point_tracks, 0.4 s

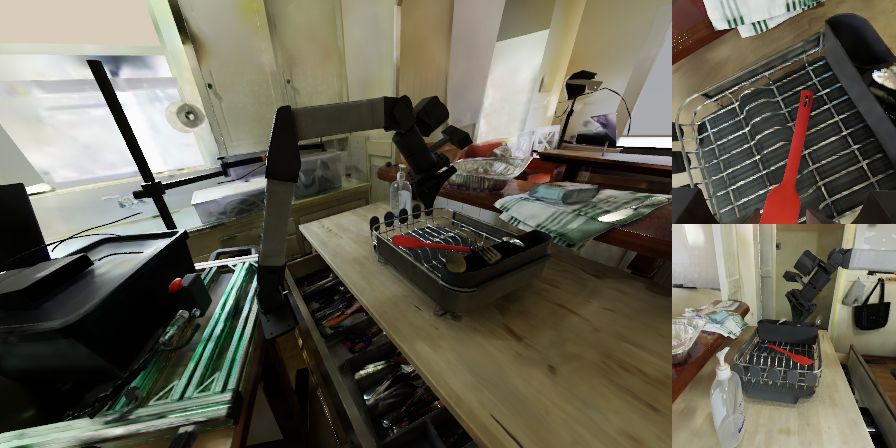R 240 -60 575, 64 65 41, -5 57 -82, 40. Camera 452, -11 -90 -43
0: (402.2, 168.2, 0.526)
1: (422.0, 196.6, 0.600)
2: (428.6, 207.3, 0.551)

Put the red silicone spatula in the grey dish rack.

done
